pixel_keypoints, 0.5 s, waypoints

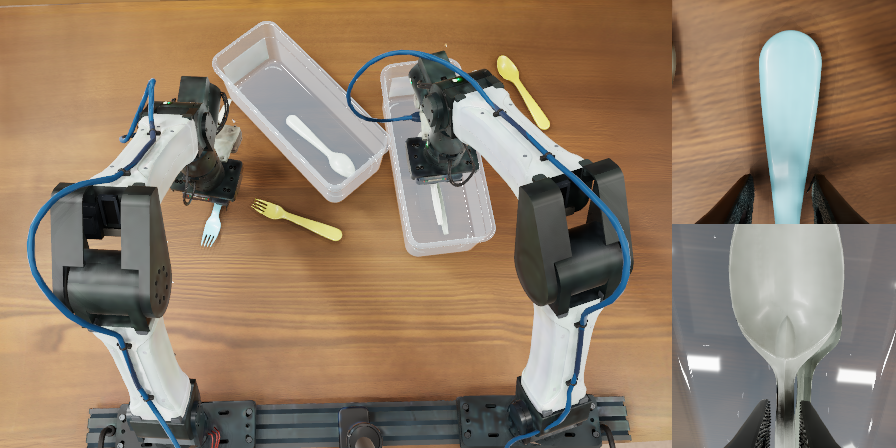R 160 -75 933, 1 33 94, 99 -11 3, 13. L -197 -46 951, 0 32 95, 98 18 -6, 28. Camera 903, 0 -31 -95

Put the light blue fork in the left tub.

R612375485584427487614423488 L367411491389458493377454491
